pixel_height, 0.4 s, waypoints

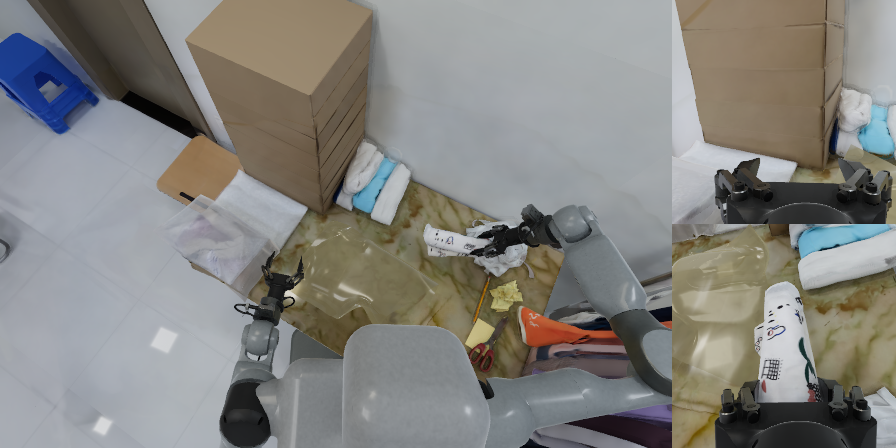R 422 1115 395, -51 86 11, 51 19 84, 65. L -170 1150 378, 17 27 95, 98 4 -18, 89. Camera 1338, -1 92 39, 100 1 0

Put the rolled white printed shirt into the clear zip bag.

R495293163480465521462
